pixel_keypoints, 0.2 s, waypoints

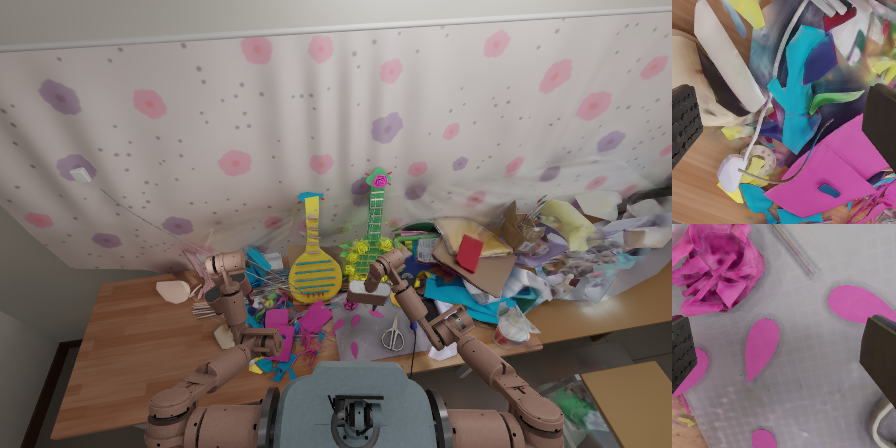R 107 329 1286, -7 56 82, 99 11 1, 81. L -370 319 1220, 1 60 80, 75 -53 40, 82. Camera 1279, 0 -64 -77

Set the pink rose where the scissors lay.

R523596501505611501533614505 L395605500415613500392638500
